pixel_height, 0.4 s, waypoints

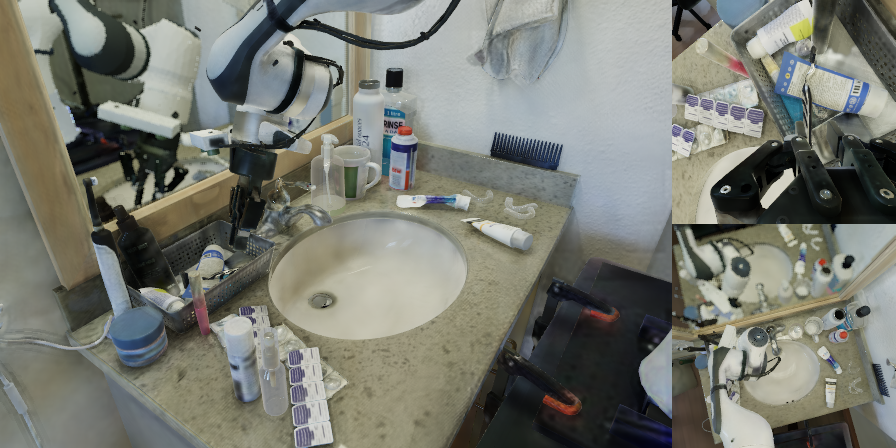R -172 422 657, -23 90 -37, -43 25 87, 28. Camera 503, 0 51 86, 100 1 0

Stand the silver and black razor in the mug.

R232265039501500500501
